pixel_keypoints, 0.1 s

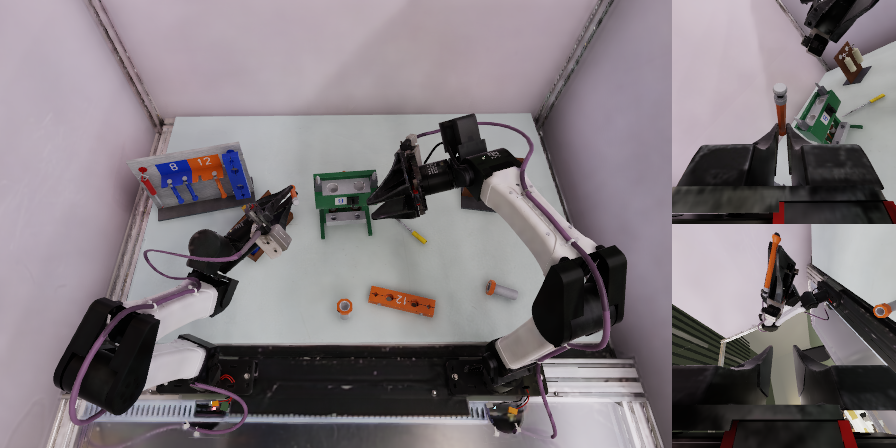R 72 -34 771, -96 23 17, 28 69 67, 32. L -91 -60 845, 76 -65 6, 58 72 38, 10. Camera 960, -1 -51 -86

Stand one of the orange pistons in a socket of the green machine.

R605448498536457498543487498 L422502491474457480469445482
